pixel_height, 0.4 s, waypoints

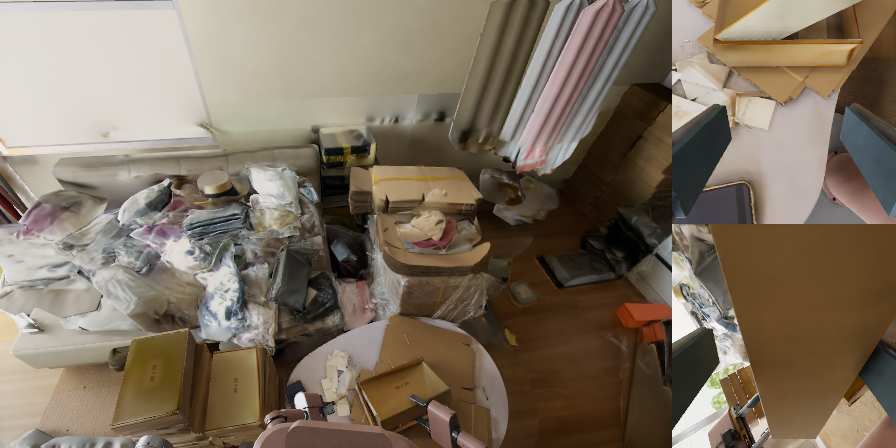R 297 1273 350, -59 52 61, 19 83 -52, 74. L 9 1277 327, 61 76 22, 35 -1 -94, 62. Camera 1428, 1 71 70, 100 -1 0

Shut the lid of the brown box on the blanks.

R417416102505519488502 L334415151500500500498
